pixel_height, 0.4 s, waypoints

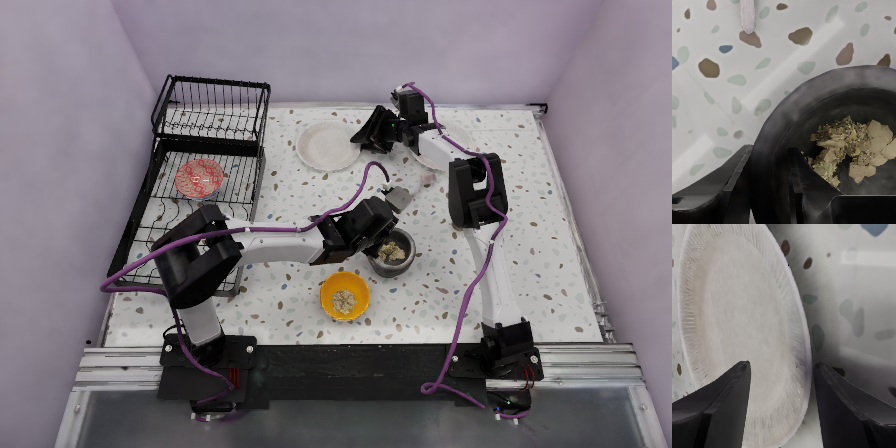R 71 913 774, -65 54 53, 65 76 3, 37. L 104 860 448, 50 65 57, 75 1 -66, 19. Camera 942, 1 87 49, 100 -1 0

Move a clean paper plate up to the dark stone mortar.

R359140030500500501463 L379236082500500500481
